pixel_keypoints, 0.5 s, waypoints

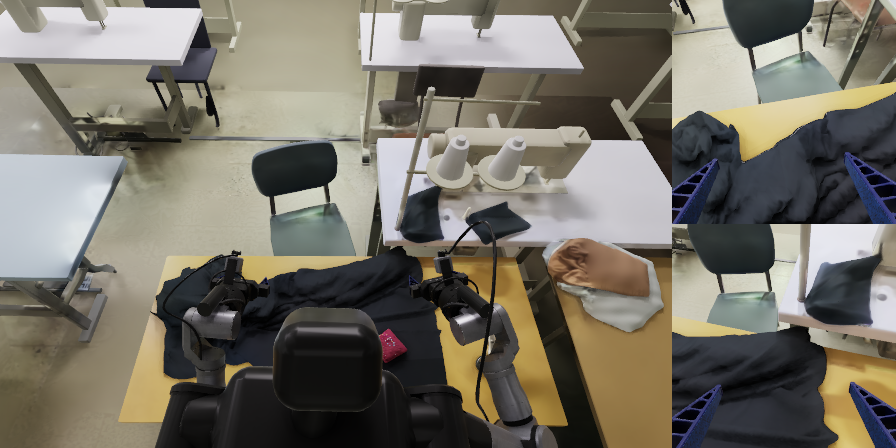R 273 149 1143, -24 -34 91, 96 -21 17, 103. L -267 161 1163, 10 -30 95, 99 12 -7, 103. Camera 1297, 1 -56 -83

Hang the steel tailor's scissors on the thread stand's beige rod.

R613605506574579506613572507
